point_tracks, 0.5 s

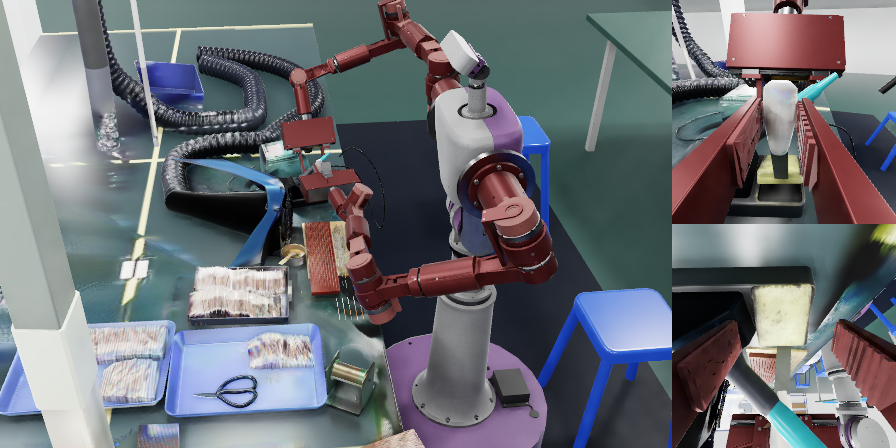R -69 -170 2375, 16 99 1, 96 -16 23, 60. L -49 -171 2274, -27 -51 81, 96 -16 22, 21. Camera 1284, 0 -83 -56
0: (307.9, 132.3, 2.373)
1: (301.8, 171.8, 2.366)
2: (326.2, 168.2, 2.384)
10: (330.4, 186.0, 2.177)
11: (326.3, 166.4, 2.279)
12: (313.0, 168.4, 2.270)

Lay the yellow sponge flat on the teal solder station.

0: (308.4, 135.2, 2.372)
1: (302.2, 174.7, 2.365)
2: (326.7, 171.1, 2.383)
10: (330.5, 186.2, 2.177)
11: (325.4, 166.7, 2.279)
12: (314.2, 168.4, 2.271)
